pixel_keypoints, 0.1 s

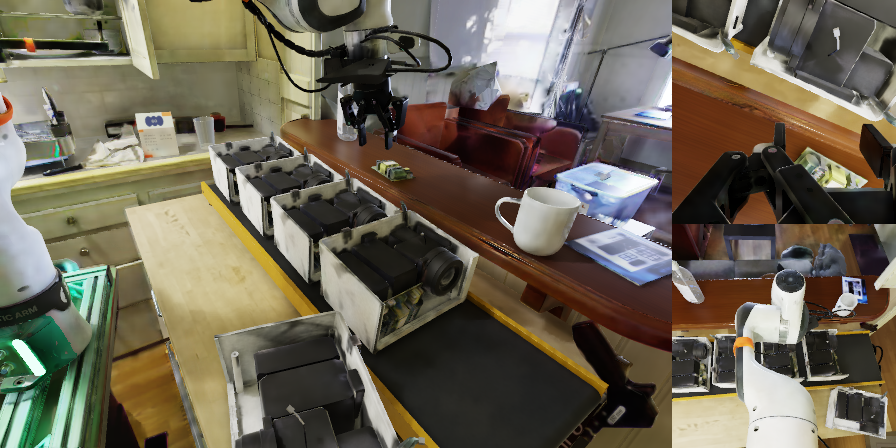R 82 -170 758, 12 83 55, -83 -22 51, 58. Camera 496, 3 -87 -49

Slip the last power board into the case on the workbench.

R548291585565373600533374559
